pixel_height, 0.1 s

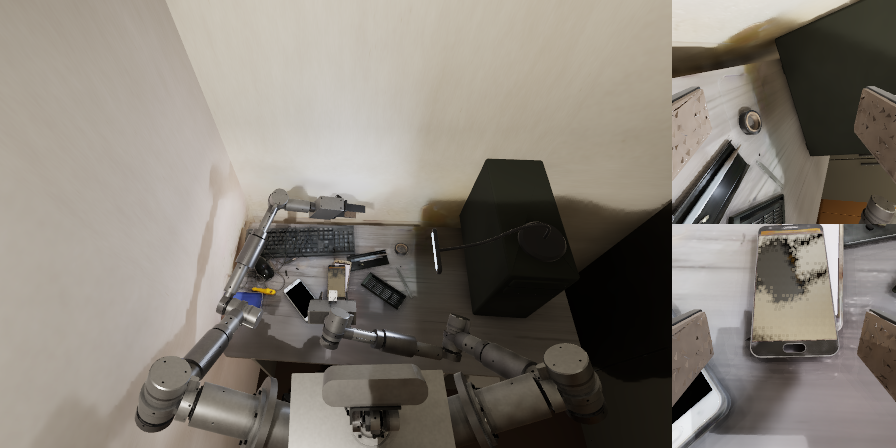R -40 1175 450, 1 72 70, 100 1 -3, 77. L 47 1053 724, 94 34 10, 35 -88 -33, 77. Camera 1230, -2 84 54, 100 3 0

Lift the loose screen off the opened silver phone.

R335295049500500500501 L357212177500500500501
